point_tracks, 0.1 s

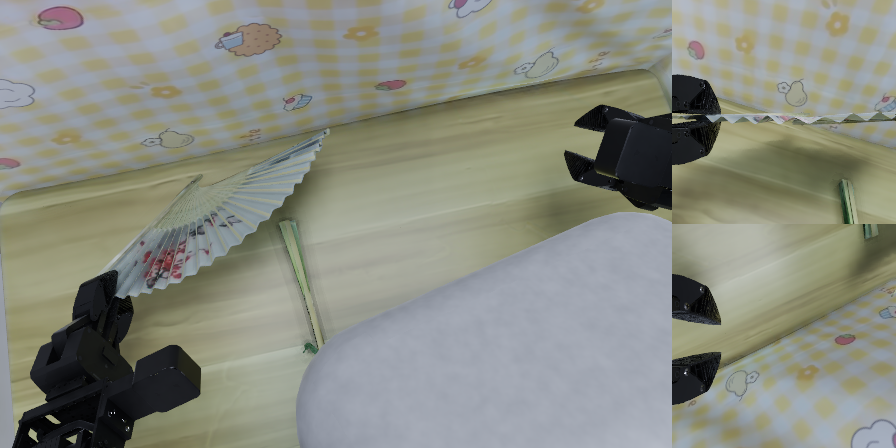R 276 -95 739, -31 -29 90, 27 -94 -21, 27. L -258 65 752, -7 -60 80, 43 70 56, 3. Camera 889, 0 -23 -97
0: (658.4, 162.0, 0.631)
1: (571.0, 160.4, 0.744)
2: (585.3, 120.2, 0.734)
10: (88.6, 359.6, 0.656)
11: (119.3, 286.6, 0.758)
12: (107.0, 273.7, 0.745)

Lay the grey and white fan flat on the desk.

0: (637.8, 165.6, 0.631)
1: (558.6, 168.2, 0.747)
2: (566.3, 127.9, 0.737)
10: (88.9, 395.2, 0.662)
11: (104.0, 312.7, 0.758)
12: (93.0, 303.1, 0.745)
